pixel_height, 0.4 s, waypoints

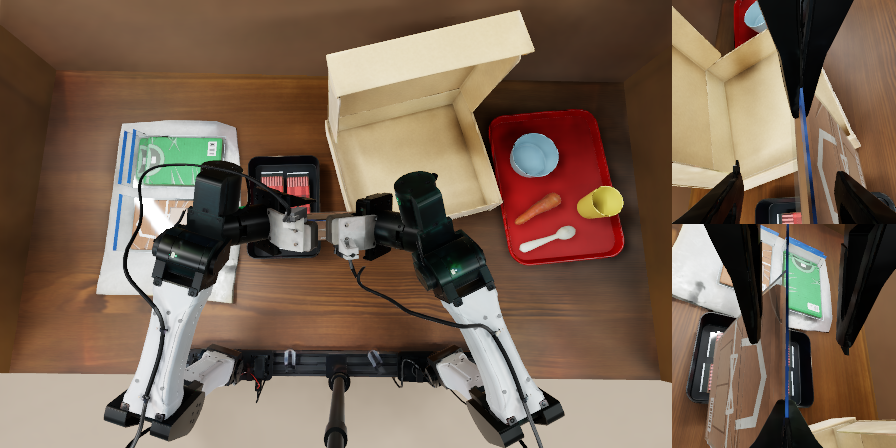R 5 696 142, -77 58 28, -1 -44 90, 1. L -49 691 147, 76 59 26, -2 43 -90, 45. Camera 1056, 0 98 18, 100 0 0

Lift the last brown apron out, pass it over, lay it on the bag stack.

R339218360500500500499 L308218364500498500501
